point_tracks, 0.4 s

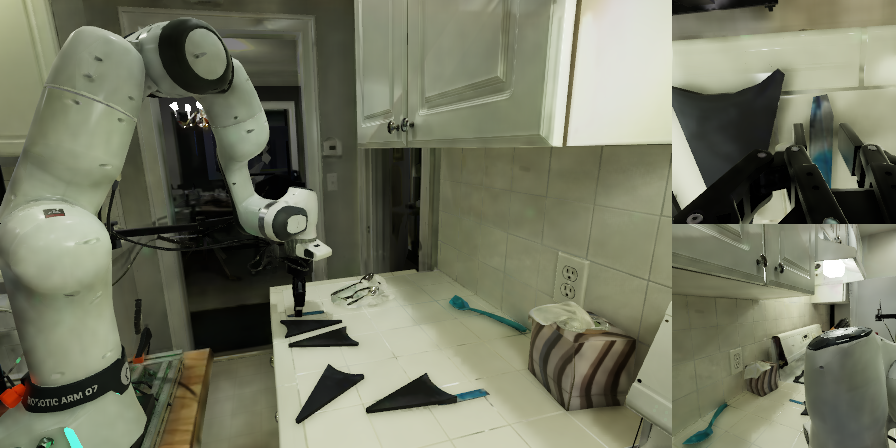R -107 243 940, -6 98 21, -16 -22 96, 30. Camera 462, -4 -97 -23
0: (299.5, 269.8, 0.914)
1: (298.5, 314.4, 0.916)
2: (297.6, 306.1, 0.964)

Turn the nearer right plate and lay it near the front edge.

0: (299.3, 266.5, 0.909)
1: (298.1, 311.6, 0.909)
2: (297.5, 302.8, 0.960)
